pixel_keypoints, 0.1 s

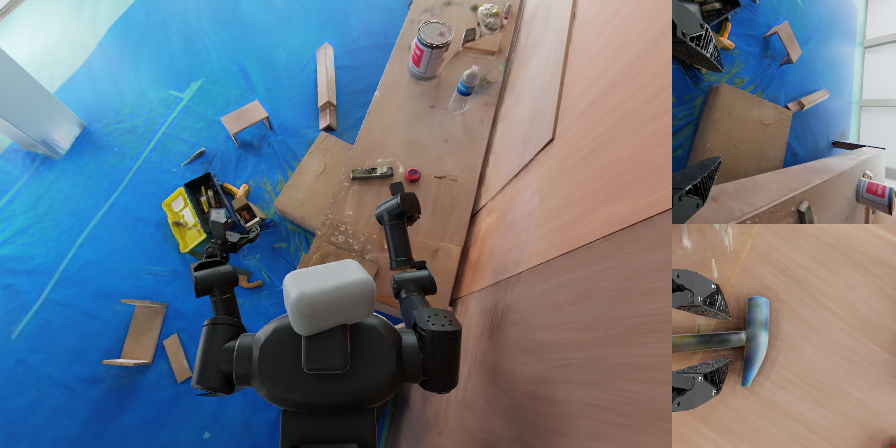R 248 14 1361, -3 25 97, 97 -22 9, 44. L -350 -10 1245, 23 -53 81, 96 24 -12, 92. Camera 1294, 0 -37 -93

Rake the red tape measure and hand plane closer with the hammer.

R567500479550508482567502483
